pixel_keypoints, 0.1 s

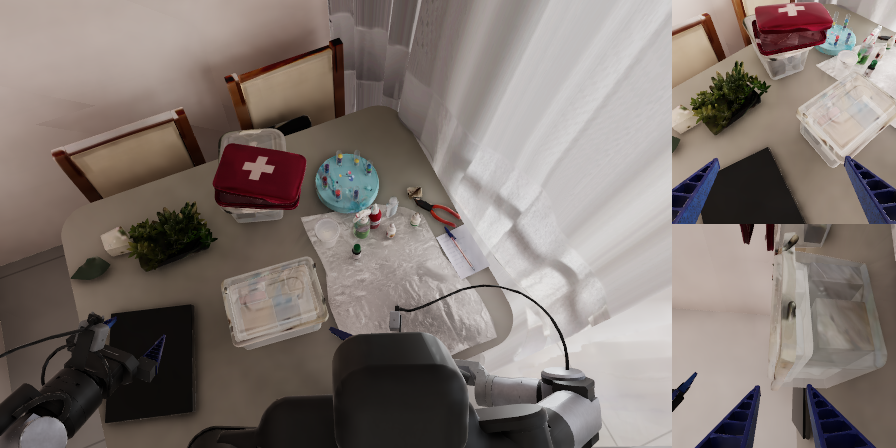R -3 254 1213, -86 -45 25, 10 33 94, 39. L -380 202 974, 28 -48 83, 94 30 -14, 103. Camera 1320, 0 -40 -91

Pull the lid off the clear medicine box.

R539698502494657503496662498
